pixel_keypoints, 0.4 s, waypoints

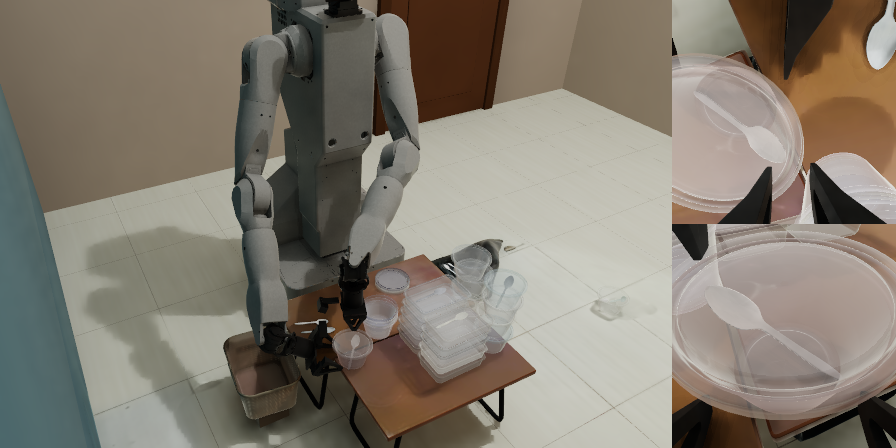R 3 393 1761, 90 30 32, 9 57 -81, 89. L 51 300 1763, 1 83 56, -10 -56 82, 23. Base. Camera 1338, 0 -83 -56

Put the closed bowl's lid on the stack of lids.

R467683500502679498506717502 L517607504516644506518663502 B500500500
